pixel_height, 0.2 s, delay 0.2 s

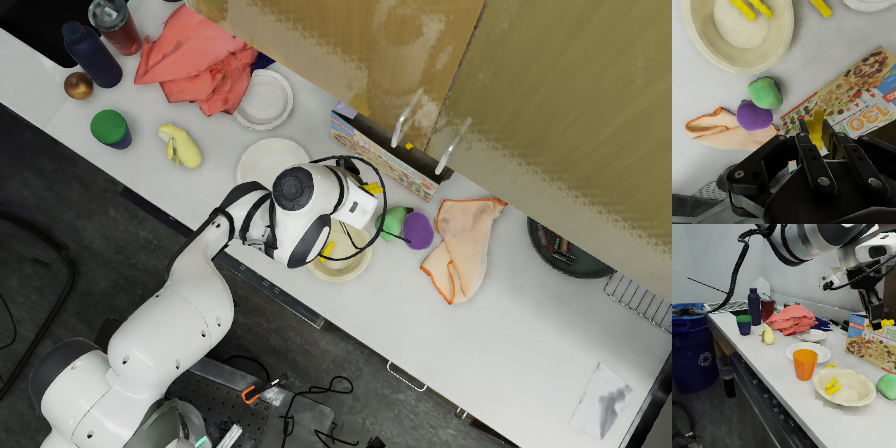R 56 1274 330, 36 91 22, -24 -14 96, 22. Camera 1460, 0 98 20, 100 0 0

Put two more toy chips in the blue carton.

R376174209503458471478
